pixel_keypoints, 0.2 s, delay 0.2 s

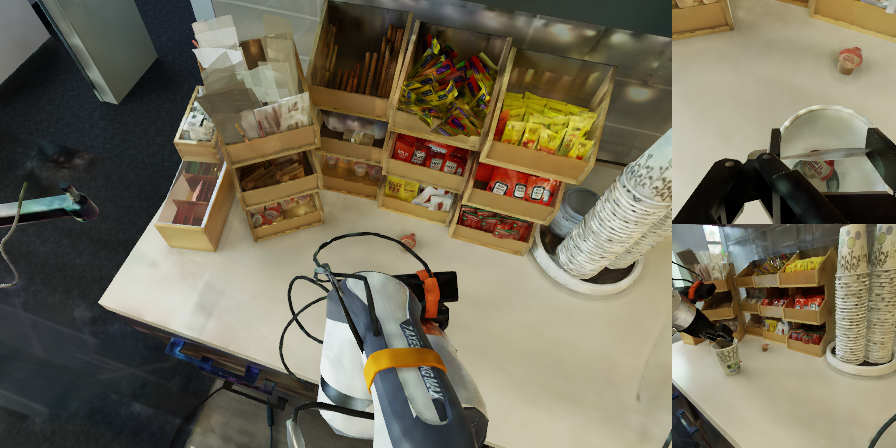R 100 127 754, -6 -24 97, 100 -8 4, 64. Camera 841, -1 -52 -86

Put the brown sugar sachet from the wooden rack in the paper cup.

R574651501540606501576602500
